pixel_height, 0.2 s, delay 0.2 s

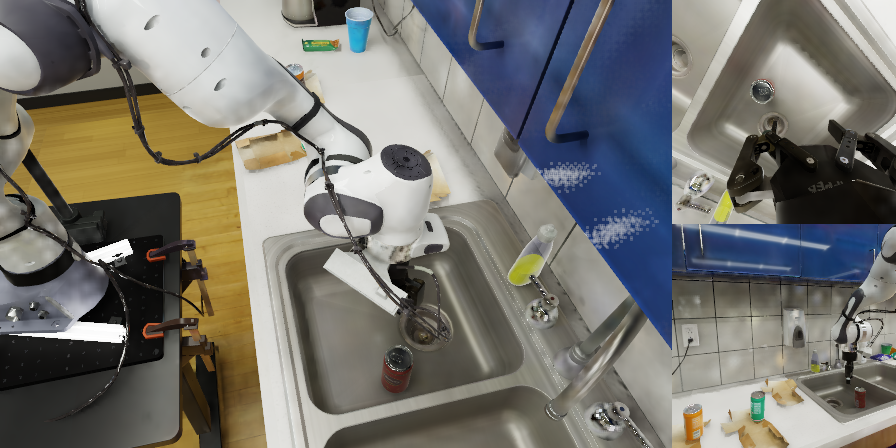R 85 739 435, -2 100 -1, -79 -1 61, 87. Camera 789, 0 77 64, 100 0 0

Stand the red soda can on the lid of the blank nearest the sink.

R394326033501493498501
